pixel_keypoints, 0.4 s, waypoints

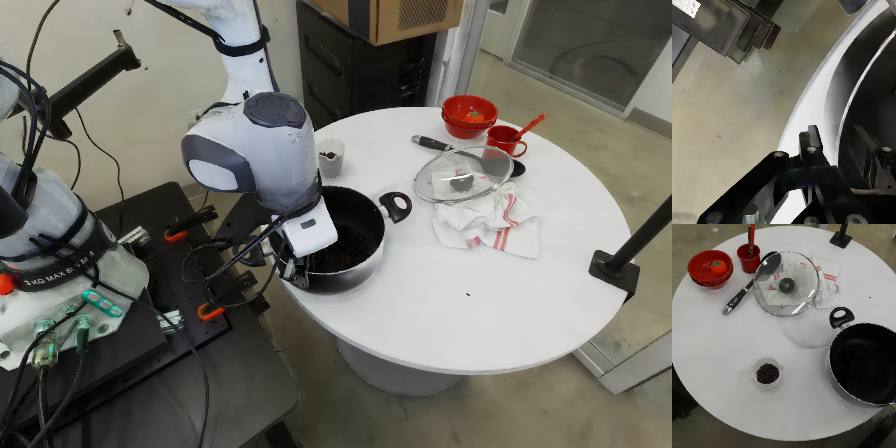R -55 95 644, 4 67 74, 30 -72 63, 28. Camera 634, -4 -67 -74

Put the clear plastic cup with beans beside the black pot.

R462513500465591500474560500
